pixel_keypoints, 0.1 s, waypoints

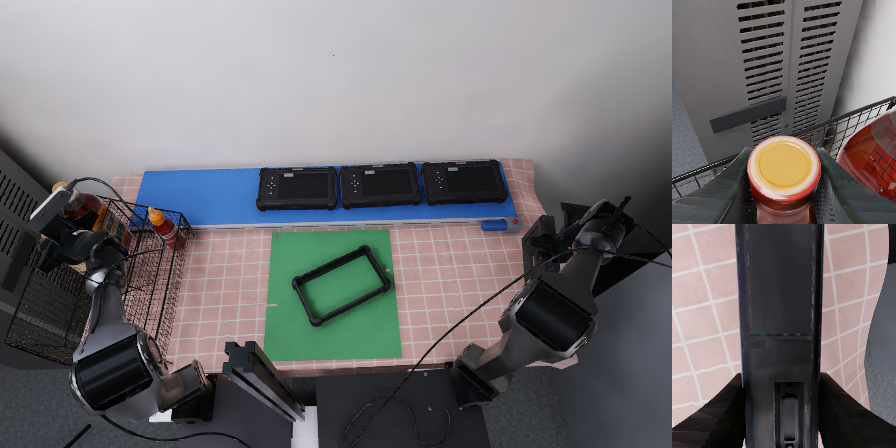R 480 71 885, 6 36 93, 98 14 -11, 35. L -582 24 814, -81 -10 58, 42 -78 46, 29. Camera 965, -2 -51 -86

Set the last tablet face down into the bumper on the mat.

R734521498703545496712547500 L245527502234496511206542492
